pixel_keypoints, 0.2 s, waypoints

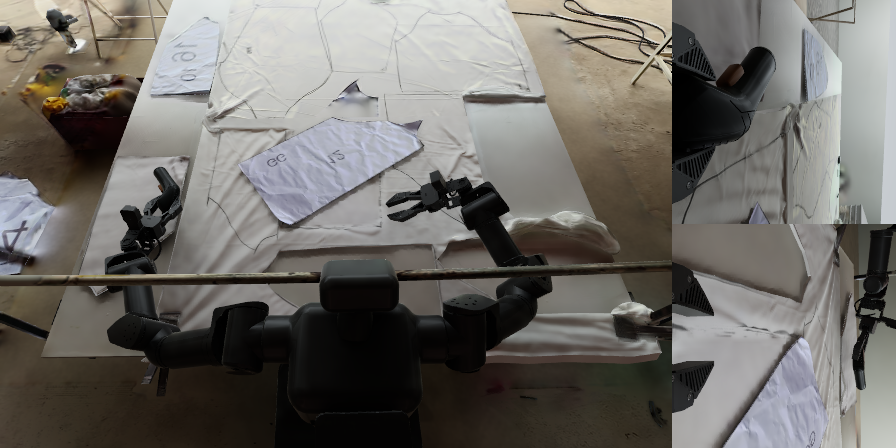R 187 -47 1286, -86 27 42, -3 -86 50, 43. L -597 -86 1339, 10 -66 74, 99 7 -8, 61. Camera 1166, 0 -51 -86

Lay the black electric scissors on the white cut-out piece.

R587464500555494498553466502 L312500493332466495320466491
